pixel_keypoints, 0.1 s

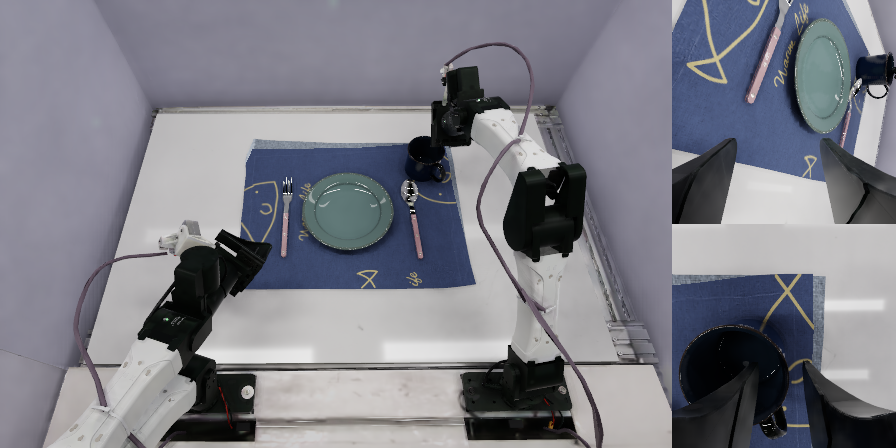R 263 -205 996, -1 -15 99, 100 -2 0, 38. L -162 67 821, 19 -49 85, 59 -64 -50, 66. Camera 858, 0 -50 -87

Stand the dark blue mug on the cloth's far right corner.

R628358451598364456625363457 L397605500432529498410568502
